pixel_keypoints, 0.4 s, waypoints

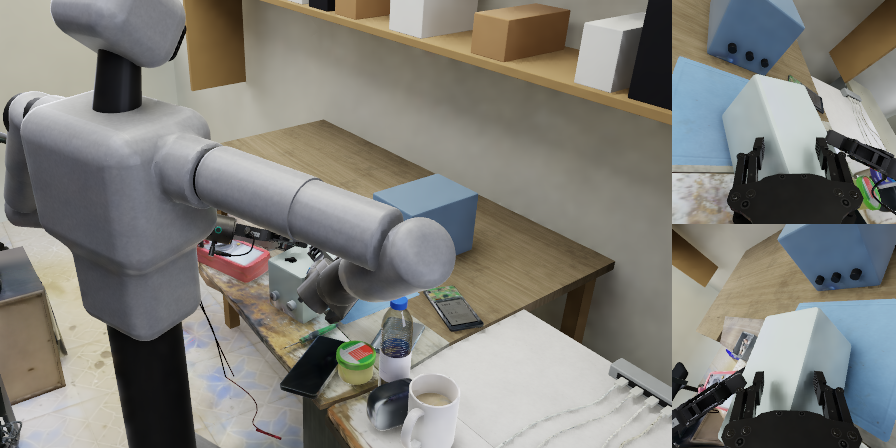R -12 73 1387, 5 -12 99, 72 69 5, 54. L -79 45 1436, 94 22 25, 29 -19 -94, 57. Camera 831, 1 -88 -47

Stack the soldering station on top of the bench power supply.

R488564502479528501503563503 L408512497468526497460535493
